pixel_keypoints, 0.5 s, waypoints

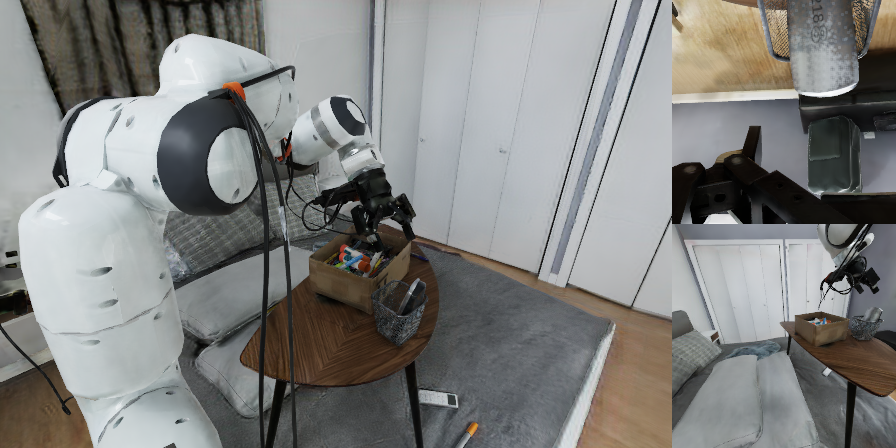R 129 47 713, 36 92 -16, 81 -23 54, 88. Camera 590, -3 -90 -44

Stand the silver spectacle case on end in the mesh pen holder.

R539456503540543501578523506
